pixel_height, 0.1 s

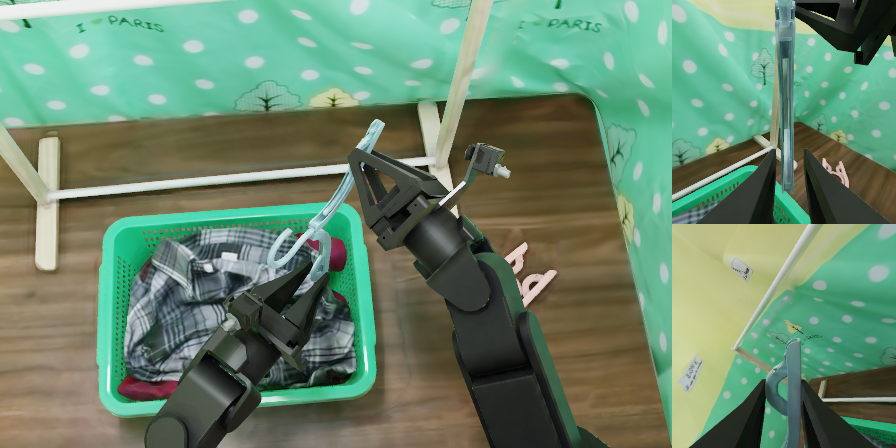R 30 757 393, -64 -6 76, 42 80 42, 27. L -25 887 314, 62 -5 78, 78 -11 -62, 21. Camera 1156, 0 92 39, 100 0 0

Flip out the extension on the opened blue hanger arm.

R365159400501500501473 L304282266500499503501
